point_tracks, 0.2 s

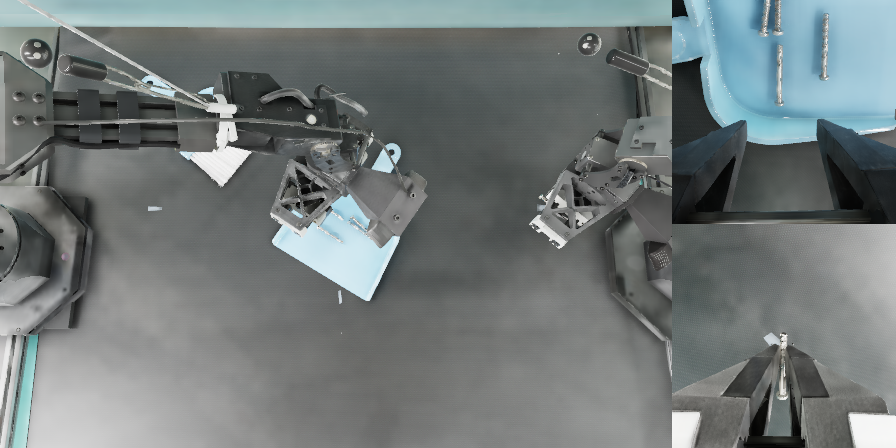R 297 -21 794, -1 26 97, -68 71 -20, 2. L -15 -37 783, 0 27 96, -57 79 -22, 37. Camera 806, -2 -27 -96
0: (599.5, 177.8, 0.678)
1: (565.2, 202.4, 0.796)
2: (555.2, 214.1, 0.792)
10: (322.0, 161.1, 0.667)
11: (311.8, 212.4, 0.776)
12: (336.6, 178.4, 0.789)

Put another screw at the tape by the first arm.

0: (601.3, 179.4, 0.683)
1: (569.3, 204.9, 0.801)
2: (560.1, 215.4, 0.797)
10: (321.6, 159.0, 0.660)
11: (312.8, 211.1, 0.770)
12: (338.2, 176.1, 0.782)
